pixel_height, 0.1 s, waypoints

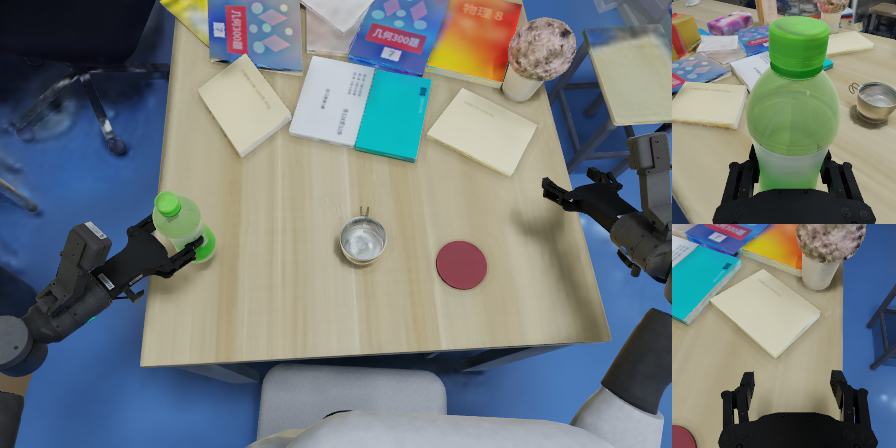R 384 688 356, -18 55 81, 97 -2 23, 72. L -231 664 258, 65 27 71, 71 9 -69, 51. Camera 831, 0 93 37, 100 0 0

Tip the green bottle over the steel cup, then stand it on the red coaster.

L220210154516509514460
